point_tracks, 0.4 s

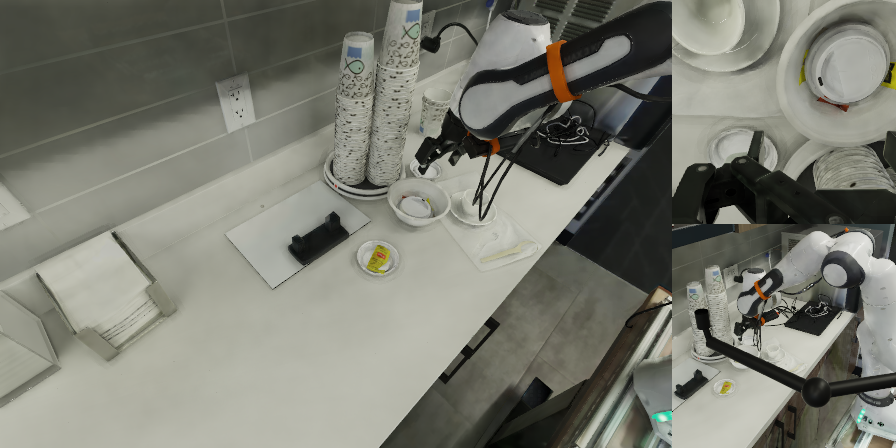R 238 -134 797, -14 52 84, -90 29 -33, 88. Camera 620, 3 -67 -75
0: (458.9, 129.5, 0.696)
1: (453.9, 162.7, 0.814)
2: (417.7, 173.3, 0.779)

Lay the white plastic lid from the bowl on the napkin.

0: (442.7, 130.6, 0.692)
1: (447.1, 169.3, 0.798)
2: (407.0, 178.3, 0.772)
